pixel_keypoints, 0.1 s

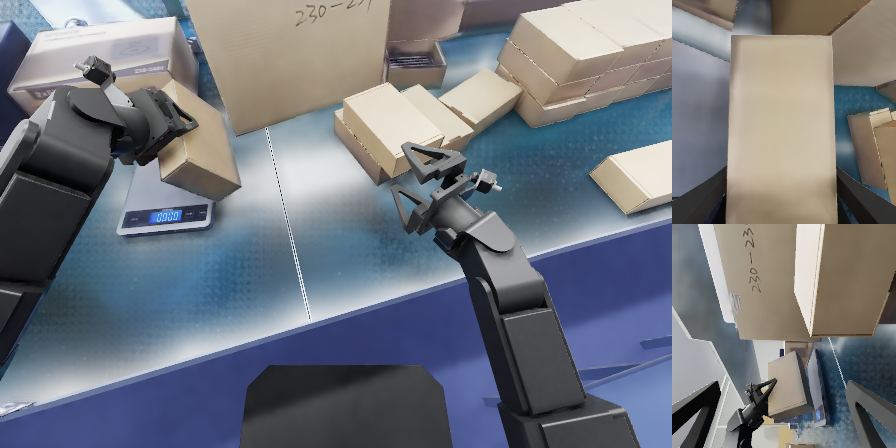R 108 -84 480, -57 -71 42, 1 51 86, 99. L -267 -156 508, 23 -22 95, 83 -46 -31, 60. Base. Camera 517, 0 -50 -87

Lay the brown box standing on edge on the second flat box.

R613500476563378472551458484 L294367503364348497352372483 B500500500
